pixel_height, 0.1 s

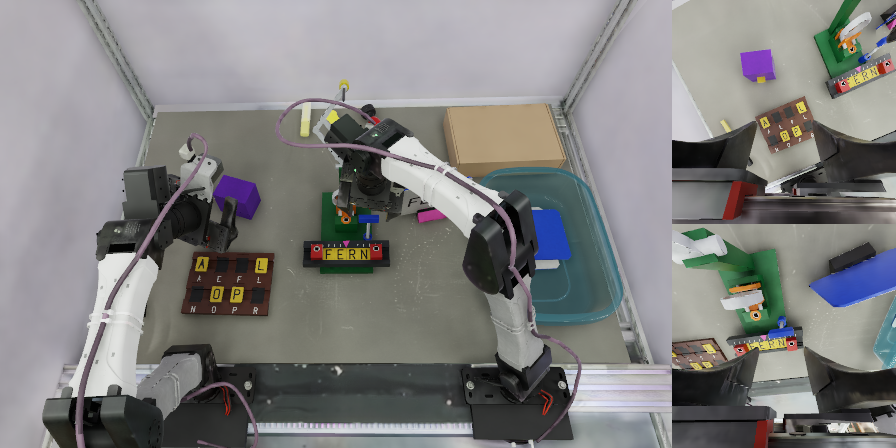R 40 819 492, 5 96 28, 98 0 -17, 75. L -265 756 434, 29 70 65, 91 0 -41, 91. Camera 959, -3 87 49, 100 4 0

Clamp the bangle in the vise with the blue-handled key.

R369211138497496501501 L213224201499500500501
